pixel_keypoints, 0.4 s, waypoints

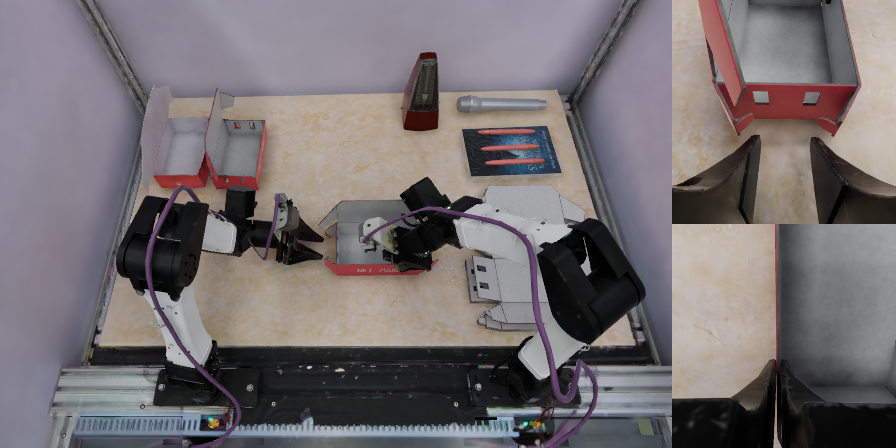R 138 91 999, -50 42 76, 0 -87 49, 2. L -41 49 1034, 99 8 14, 0 86 -51, 36. Camera 969, -4 -49 -87

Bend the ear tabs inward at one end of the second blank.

R601531500564568502564558499 L427527498481548499482518496
